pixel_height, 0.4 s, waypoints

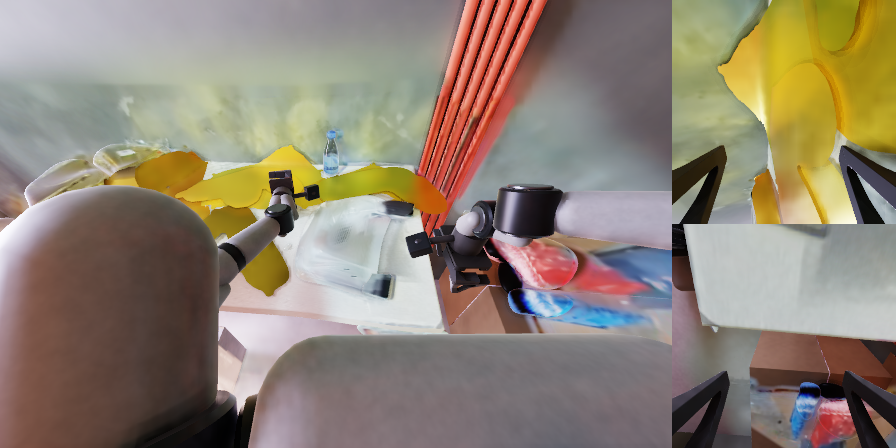R 242 451 282, 0 100 -1, 0 1 100, 89. L -177 487 630, -14 35 93, 6 94 -35, 88. Base. Camera 537, -1 73 68, 100 1 0

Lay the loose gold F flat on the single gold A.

L284184049500500500502
